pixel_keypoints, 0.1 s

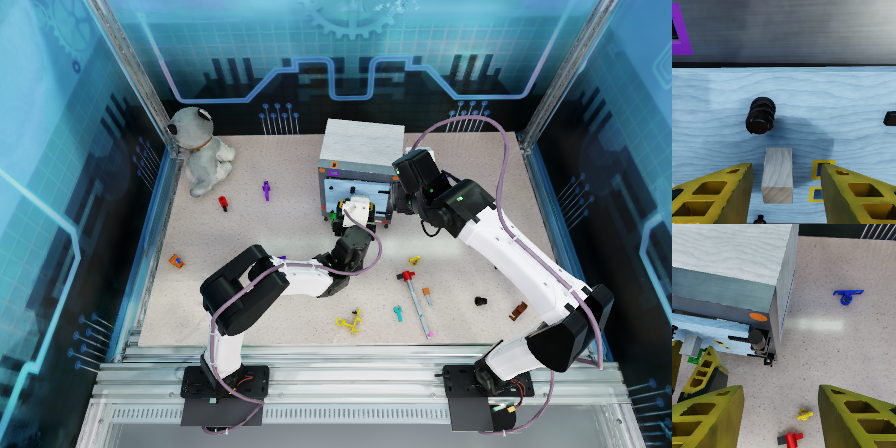R 163 -68 858, -3 -22 98, 100 -7 2, 40. L 51 -51 978, 11 -79 60, 99 8 -7, 38. Camera 984, -1 -51 -86

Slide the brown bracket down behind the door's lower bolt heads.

R588467500560455500588452500 L517528499533471499507468499
